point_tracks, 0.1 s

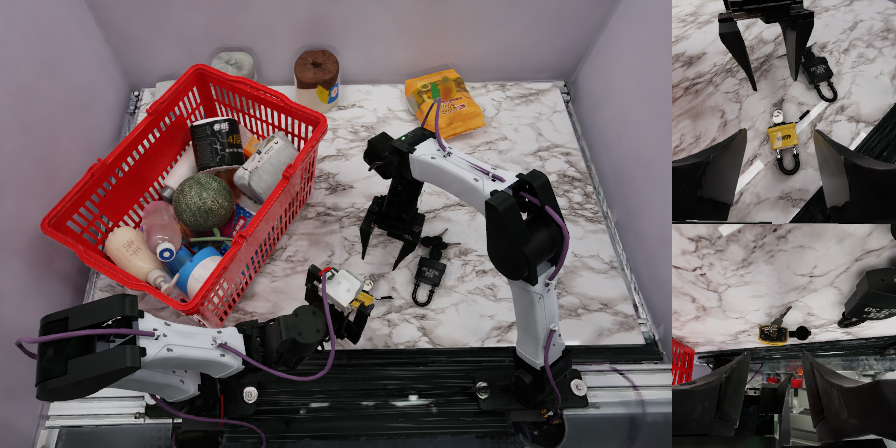R 93 63 958, -15 72 68, 94 33 -13, 59. L 33 129 891, 63 -53 57, 76 57 -32, 76. Camera 938, 0 -49 -87
0: (396.9, 211.4, 0.877)
1: (363.6, 249.1, 0.964)
2: (401.4, 262.5, 0.953)
10: (311.2, 336.1, 0.823)
11: (374.2, 309.5, 0.876)
12: (334.3, 277.9, 0.906)

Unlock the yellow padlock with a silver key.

done
